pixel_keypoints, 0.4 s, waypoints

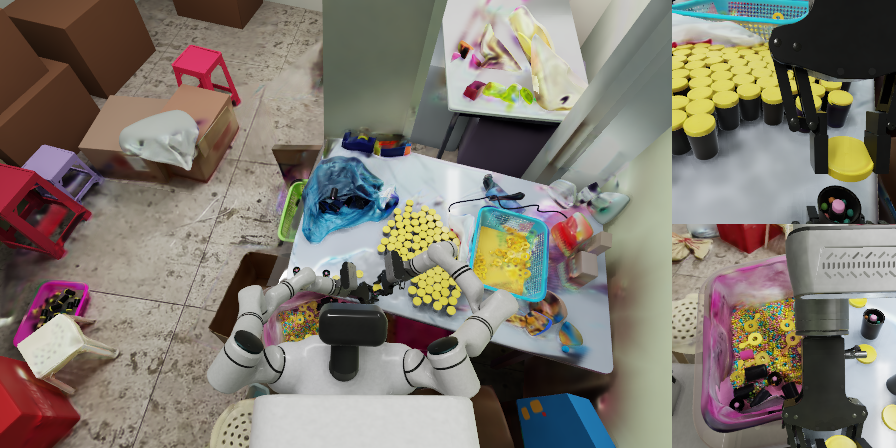R 151 226 1296, -53 46 72, -6 -86 50, 28. L 144 270 1363, 80 26 54, 6 86 -51, 29. Camera 1332, 3 -51 -86

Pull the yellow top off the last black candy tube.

R570580517549602520548594509 L513599498539609504538601494
